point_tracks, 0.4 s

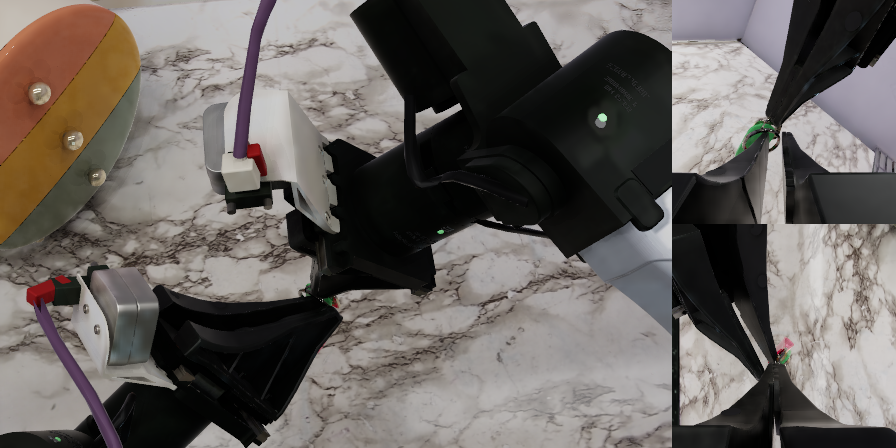R -11 36 517, -72 39 57, -11 -88 46, 2. L -19 61 532, 71 -70 9, 54 46 -71, 12. Camera 754, -2 -38 -92
0: (467.7, 204.7, 0.448)
1: (320.3, 293.2, 0.512)
2: (317.1, 263.2, 0.522)
10: (178.6, 441.7, 0.522)
11: (319.7, 327.1, 0.521)
12: (295.5, 301.5, 0.544)

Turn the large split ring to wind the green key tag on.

0: (468.0, 203.9, 0.448)
1: (320.5, 291.4, 0.512)
2: (317.6, 263.8, 0.521)
10: (178.7, 441.6, 0.521)
11: (315.2, 322.0, 0.525)
12: (300.2, 306.1, 0.539)
